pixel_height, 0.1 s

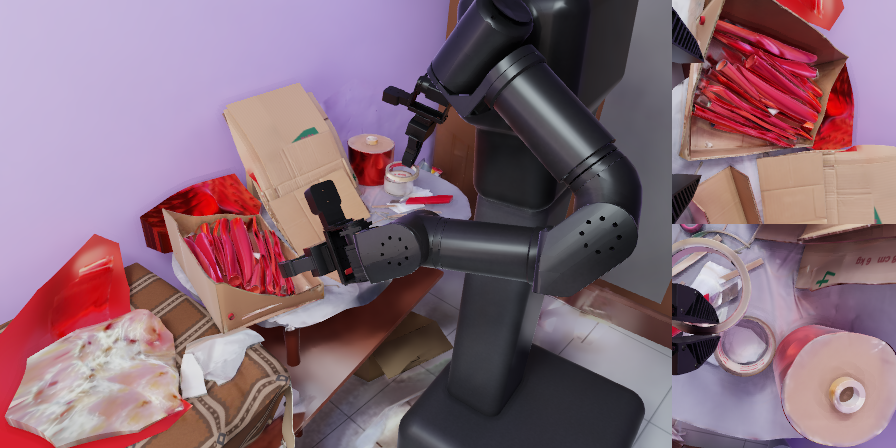R 202 687 1370, -20 96 17, 49 -5 87, 11. L -67 643 857, -46 59 66, 82 0 57, 94. Camera 799, 0 55 84, 100 0 0

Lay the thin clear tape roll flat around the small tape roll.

R398141149499501501489
